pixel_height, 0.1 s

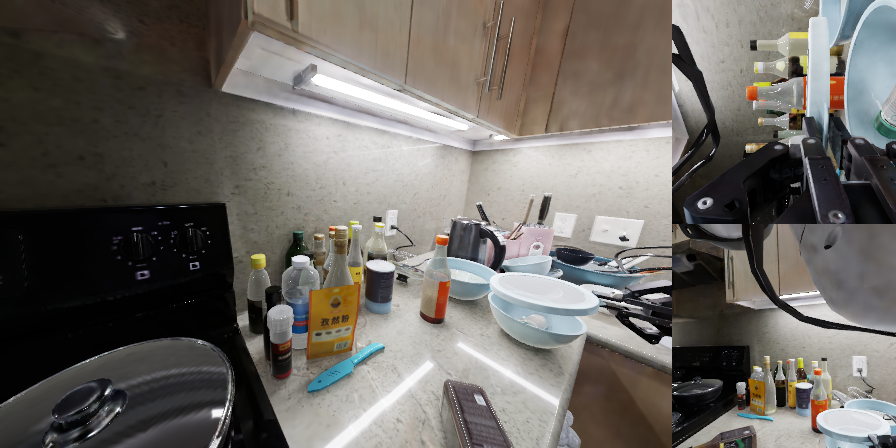R 588 242 419, -81 0 58, 0 100 0, 14. Camera 393, 1 21 98, 100 -3 0

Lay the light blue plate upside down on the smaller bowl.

R597300142500504500486
